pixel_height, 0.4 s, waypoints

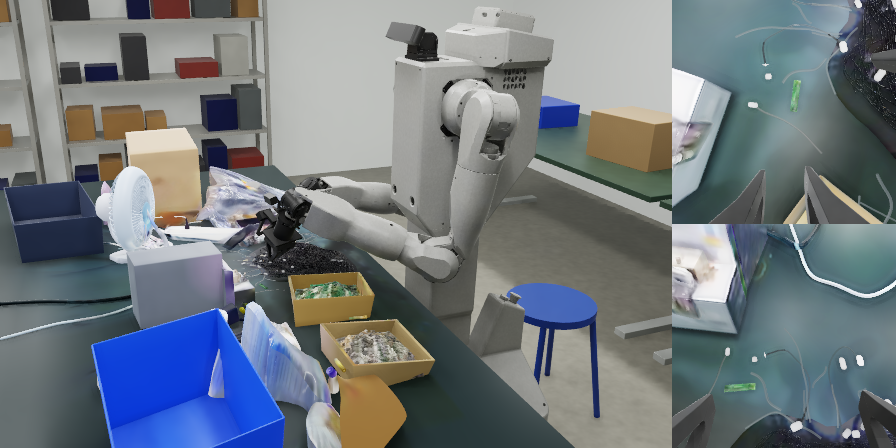R -216 757 1951, -67 60 -43, -55 -2 84, 89. L -182 765 1820, -33 89 32, 71 1 71, 24. Camera 892, 0 34 94, 100 0 0

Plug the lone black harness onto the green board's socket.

R259253104519487473499 L298267139512491509501
